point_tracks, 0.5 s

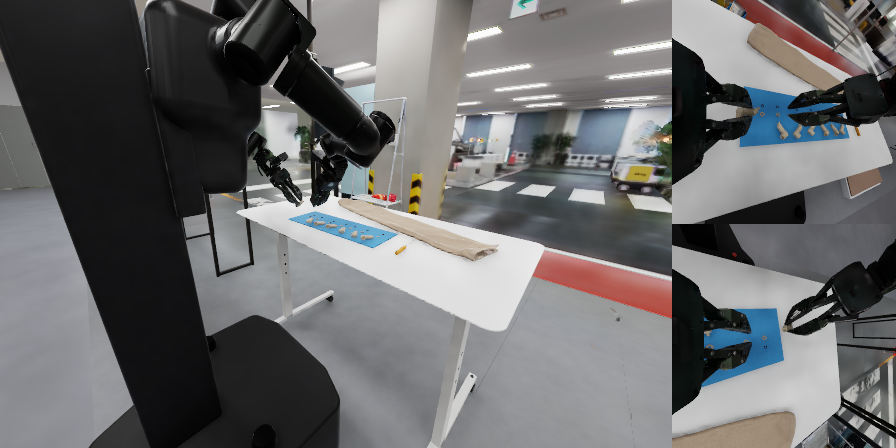R -87 -85 1103, -36 63 69, 78 -21 60, 18. L -174 -105 1165, 61 78 13, -58 55 -60, 15. Camera 361, 0 -94 -33
0: (325.5, 185.1, 1.021)
1: (313.0, 205.6, 1.092)
2: (320.0, 204.3, 1.115)
10: (282.6, 181.1, 1.149)
11: (296.5, 203.5, 1.154)
12: (301.4, 199.8, 1.175)

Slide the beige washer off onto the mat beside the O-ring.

0: (337.6, 180.3, 0.955)
1: (323.3, 202.5, 1.026)
2: (330.7, 201.0, 1.049)
10: (290.8, 177.5, 1.105)
11: (298.9, 203.4, 1.126)
12: (300.9, 202.2, 1.144)
